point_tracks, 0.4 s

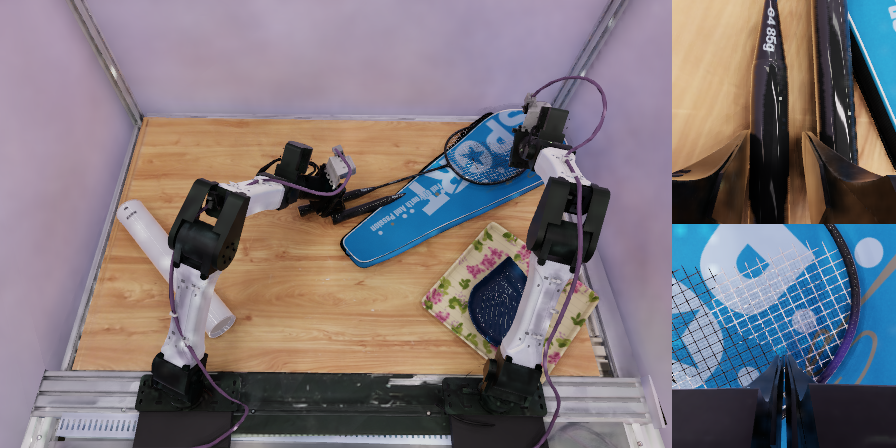R 466 -171 1181, 8 -27 96, 100 8 -6, 0. L 9 -58 1147, 78 5 63, 35 80 -49, 37. Camera 982, 1 -50 -86
0: (531.1, 165.0, 1.066)
1: (511.7, 157.9, 1.181)
2: (519.5, 158.4, 1.180)
10: (300.4, 197.2, 1.071)
11: (343.7, 210.0, 1.133)
12: (335.8, 192.6, 1.160)

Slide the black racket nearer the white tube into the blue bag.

0: (527.0, 168.3, 1.070)
1: (507.1, 163.0, 1.187)
2: (514.8, 163.6, 1.187)
10: (298.4, 196.5, 1.077)
11: (341.9, 208.3, 1.138)
12: (333.9, 190.8, 1.165)
